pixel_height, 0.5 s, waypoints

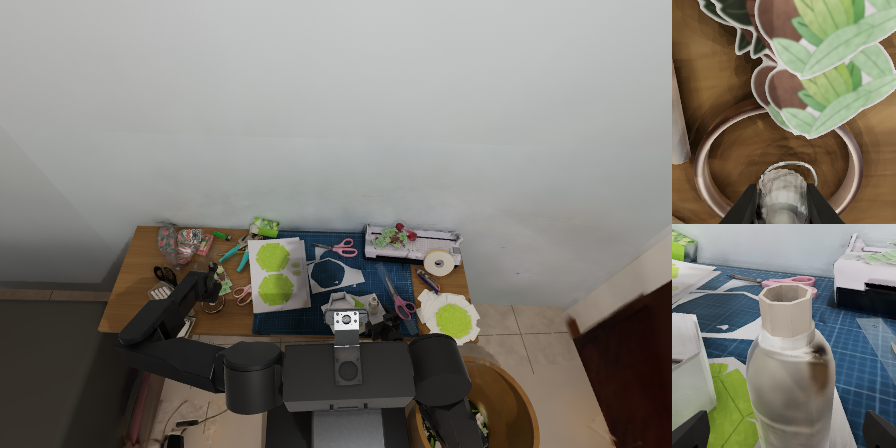R 169 1302 523, -37 15 92, 93 2 37, 77. L -434 1322 570, 1 100 1, 99 -1 -13, 24. Camera 1354, 2 82 57, 100 -2 0

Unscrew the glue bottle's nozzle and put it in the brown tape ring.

R393305093493488483457 L212302018500499501476
